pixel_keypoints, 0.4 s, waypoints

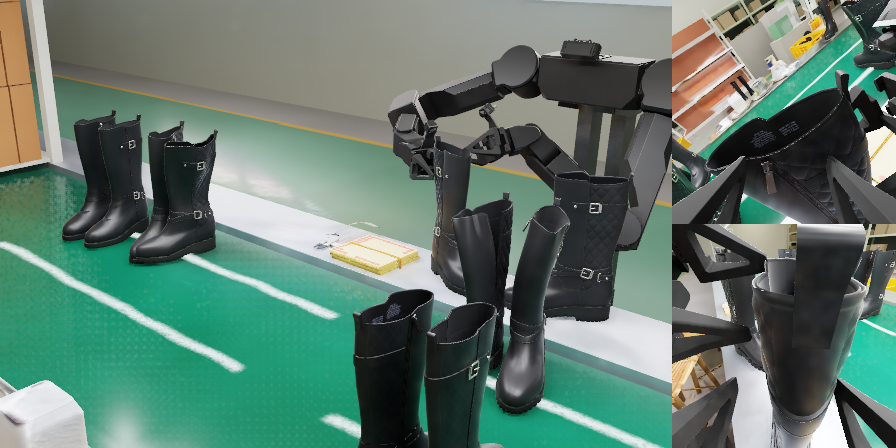R 270 -125 1869, 38 45 -81, -93 16 -34, 75. L 313 -173 1821, -94 24 -26, -22 19 96, 63. Base. Camera 769, 0 -94 -34

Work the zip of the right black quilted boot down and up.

R584395499623418500588426499 L672378500621401503636385497 B500500500
